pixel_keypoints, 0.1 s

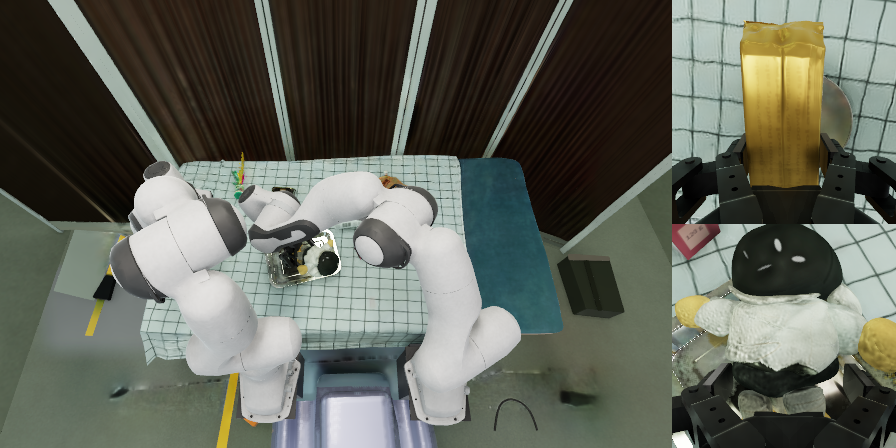R -101 109 1275, 47 60 65, -42 80 -42, 85. L -451 17 1242, 2 48 88, 5 88 -48, 49. Camera 1208, -2 -47 -88

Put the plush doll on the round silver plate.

R452519504478532502465567506 L352481500364520502367496498
